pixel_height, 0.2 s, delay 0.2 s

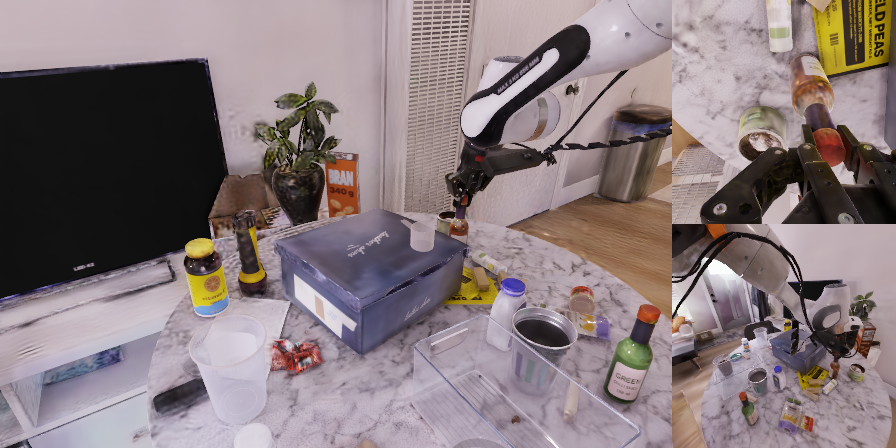R 296 415 927, -11 97 23, -91 0 -41, 26. Camera 577, -1 45 89, 100 3 0

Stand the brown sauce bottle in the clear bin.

R464186204500499499474
